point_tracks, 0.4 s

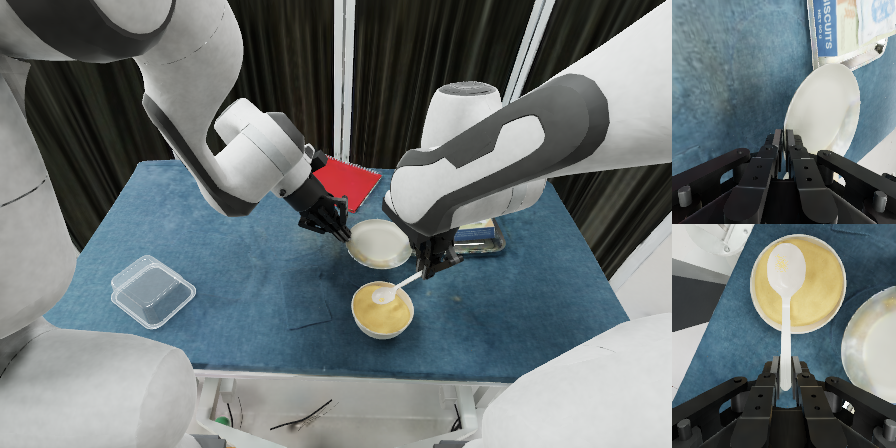R 161 78 697, 0 75 66, -47 -58 66, 10. L 14 20 816, 61 65 46, 77 -34 -54, 4. Camera 686, 2 -71 -71
0: (437.3, 216.4, 0.618)
1: (430.8, 272.8, 0.687)
2: (420.5, 262.0, 0.707)
10: (306.1, 194.5, 0.761)
11: (347.0, 231.6, 0.810)
12: (338.3, 235.2, 0.822)

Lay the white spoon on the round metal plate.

0: (437.2, 216.2, 0.618)
1: (429.0, 270.9, 0.690)
2: (422.1, 263.6, 0.703)
10: (303.7, 212.3, 0.722)
11: (346.2, 250.3, 0.772)
12: (338.4, 253.3, 0.782)
